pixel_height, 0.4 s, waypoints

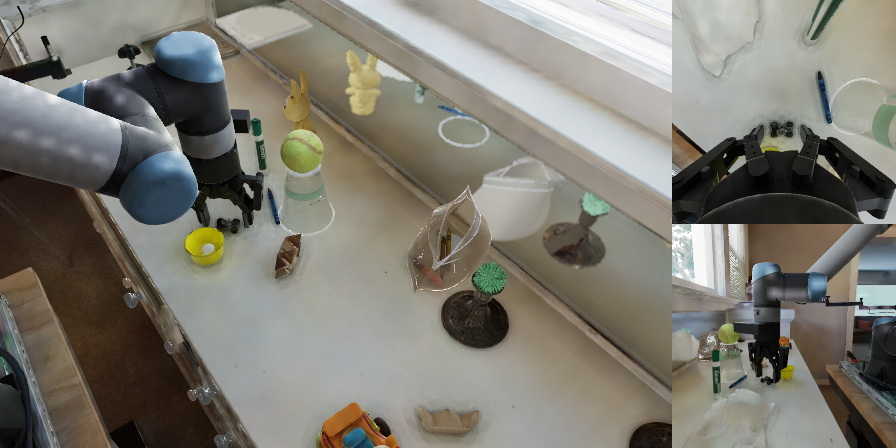R -177 604 568, 0 100 0, 100 0 -4, 58. Camera 629, 0 74 68, 100 0 0

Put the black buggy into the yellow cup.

R226220021500500500496
